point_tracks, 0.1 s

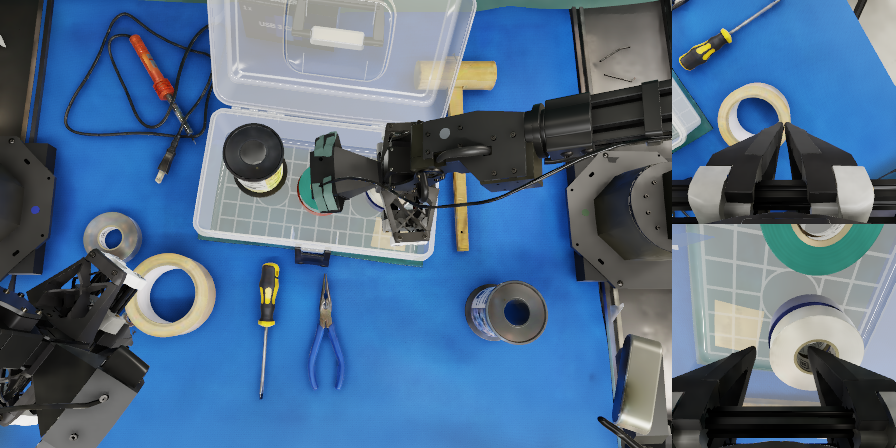R 84 -35 649, -4 18 98, -5 -98 18, 44. L -220 124 470, 20 34 92, -57 80 -17, 0. Camera 669, 5 -19 -98
0: (412.9, 175.2, 0.531)
1: (396.7, 221.3, 0.643)
2: (393.6, 177.8, 0.654)
10: (25.3, 329.1, 0.360)
11: (115.6, 352.5, 0.468)
12: (128.3, 336.1, 0.471)

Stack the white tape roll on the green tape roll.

0: (413.2, 175.5, 0.531)
1: (397.0, 220.1, 0.643)
2: (394.2, 179.4, 0.654)
10: (25.0, 328.9, 0.359)
11: (115.4, 352.5, 0.468)
12: (128.1, 336.0, 0.471)
